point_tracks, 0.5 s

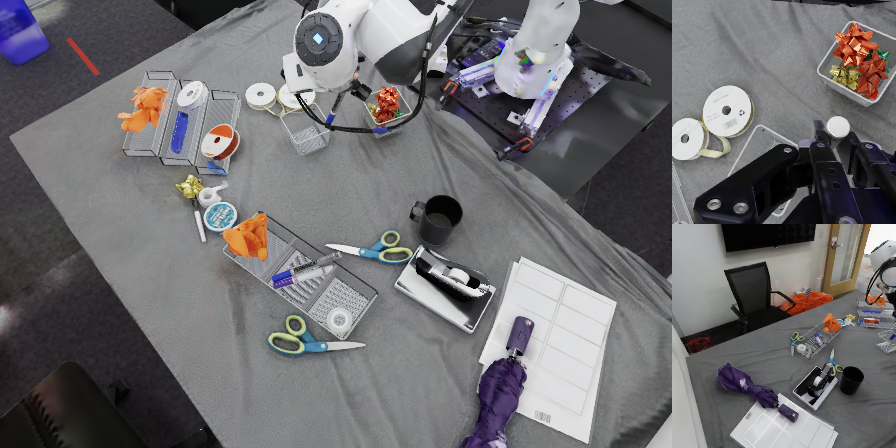R 21 -297 943, 14 -14 98, 81 59 -3, 14. Camera 950, 0 -45 -89
0: (338.8, 72.8, 0.826)
1: (339.7, 79.2, 0.944)
2: (352.6, 88.5, 0.943)

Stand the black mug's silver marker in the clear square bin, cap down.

0: (324.6, 74.7, 0.837)
1: (331.7, 78.5, 0.953)
2: (339.4, 83.7, 0.952)
